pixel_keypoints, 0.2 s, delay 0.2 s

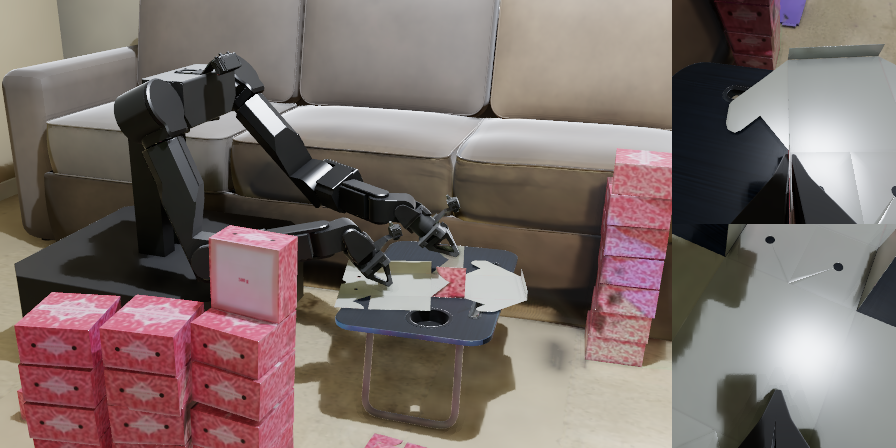R 125 138 1838, 59 69 41, 30 29 -91, 0. L 294 70 1902, 75 64 14, -13 35 -93, 2. Camera 1029, 0 -94 -34

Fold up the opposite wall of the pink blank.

R521539501548588502550593502 L582496501618543503617540500
